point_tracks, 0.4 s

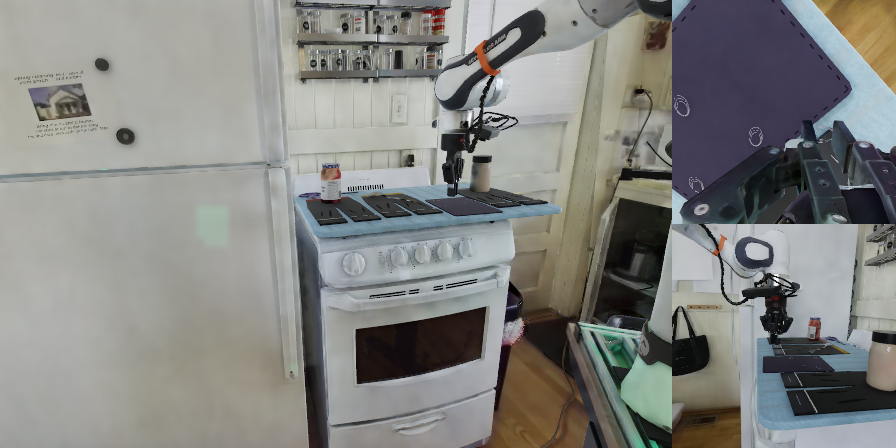R 330 -93 984, 4 96 28, -55 26 -79, 18. Camera 311, -4 -96 -28
0: (454.8, 148.2, 0.950)
1: (454.2, 190.1, 1.000)
2: (450.4, 192.6, 0.969)

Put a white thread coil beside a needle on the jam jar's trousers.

0: (409.6, 149.8, 0.934)
1: (410.9, 193.0, 0.974)
2: (406.5, 194.1, 0.962)
